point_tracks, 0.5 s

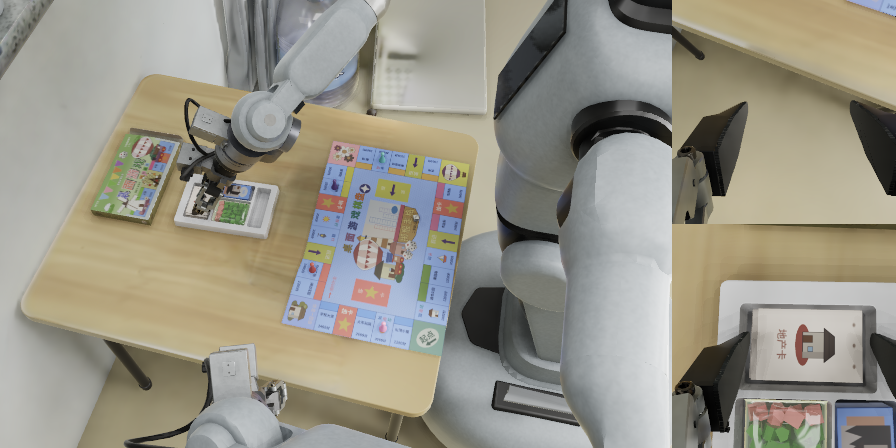R -262 -51 1286, -49 38 79, 17 -85 51, 69. L -125 237 977, -6 3 100, 99 -11 7, 62. Camera 1101, -1 -52 -86
0: (221.6, 169.9, 1.192)
1: (193.1, 216.9, 1.264)
2: (205.7, 178.5, 1.309)
10: (244.1, 407.0, 0.857)
11: (278.0, 383.2, 0.979)
12: (221.9, 390.5, 0.974)

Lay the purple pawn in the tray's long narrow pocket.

0: (234.1, 156.5, 1.176)
1: (204.4, 205.9, 1.244)
2: (211.0, 170.3, 1.286)
10: (244.0, 407.0, 0.857)
11: (277.8, 383.2, 0.979)
12: (222.1, 390.4, 0.974)
